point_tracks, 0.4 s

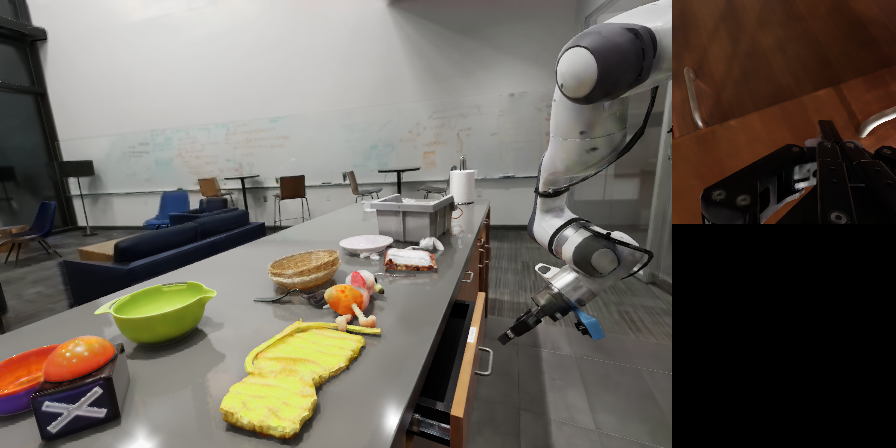R 414 283 801, -67 70 25, -49 -16 -86, 0. Camera 372, -7 -98 -20
0: (544.6, 308.1, 0.771)
1: (504.3, 338.4, 0.810)
2: (503.9, 339.5, 0.793)

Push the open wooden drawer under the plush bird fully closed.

0: (526.8, 310.5, 0.806)
1: (487.6, 337.9, 0.846)
2: (487.1, 339.2, 0.829)
